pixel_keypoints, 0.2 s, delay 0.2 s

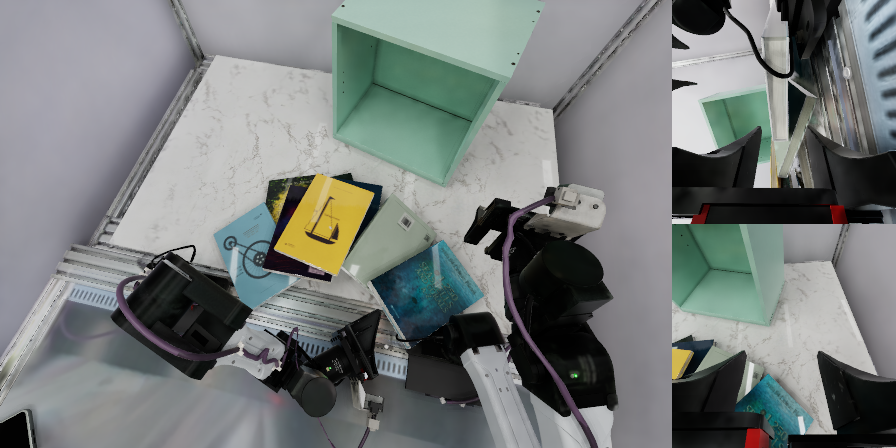R 287 -14 521, 27 -77 59, 96 27 -9, 81. L 77 196 634, 86 -33 38, -22 44 87, 51. Camera 717, 0 -42 -91

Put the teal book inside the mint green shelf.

R675580500641477500699499500 L487685497533646500544636491
